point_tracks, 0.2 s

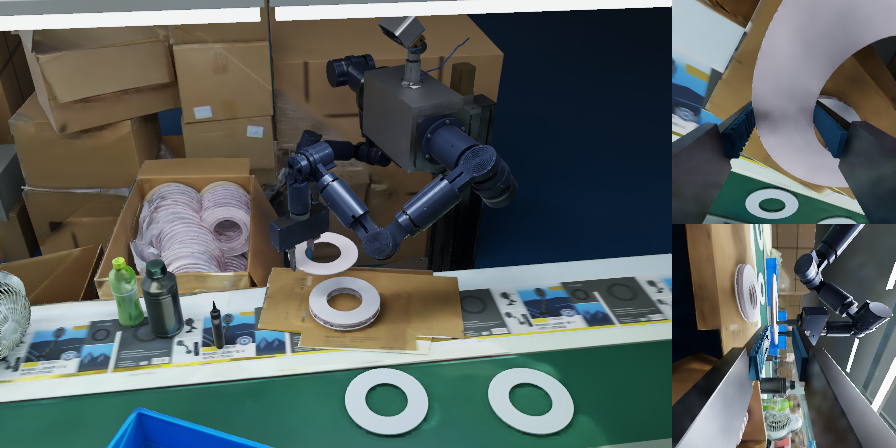R -60 -60 1960, 19 55 -81, 0 -83 -56, 21. L -95 106 1750, 0 82 58, 80 -35 49, 48. Base. Camera 1201, 0 -83 -56
0: (310.6, 185.2, 2.058)
1: (316.7, 210.3, 1.972)
2: (316.4, 198.9, 1.949)
10: (300.3, 227.2, 1.681)
11: (311.7, 257.9, 1.767)
12: (291.2, 267.3, 1.733)
base: (0.000, 0.000, 0.000)

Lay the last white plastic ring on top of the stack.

0: (310.7, 185.2, 2.058)
1: (316.8, 210.5, 1.973)
2: (316.5, 199.0, 1.949)
10: (310.4, 242.2, 1.657)
11: (319.7, 274.1, 1.738)
12: (302.1, 281.3, 1.712)
